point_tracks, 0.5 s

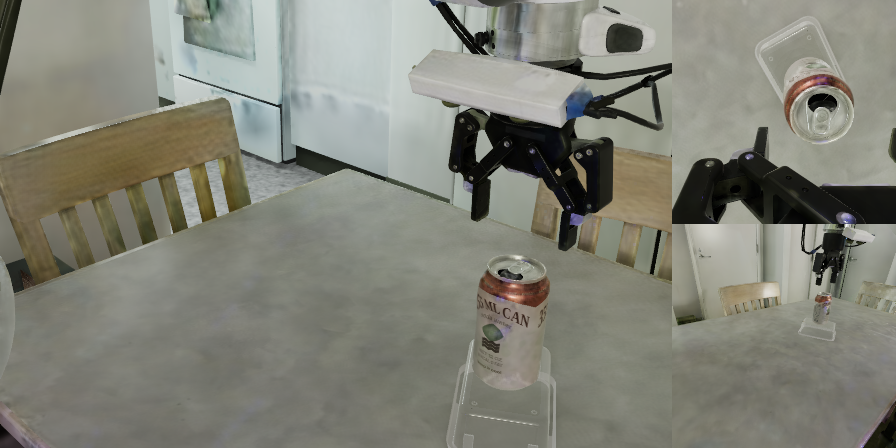R 170 9 757, 2 90 44, -73 -28 62, 88. Camera 538, 0 -90 -43
0: (532.4, 108.0, 0.705)
1: (574.8, 251.3, 0.724)
2: (472.4, 217.1, 0.790)

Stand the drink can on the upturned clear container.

0: (536.3, 86.6, 0.698)
1: (576.9, 233.2, 0.715)
2: (473.9, 199.6, 0.783)
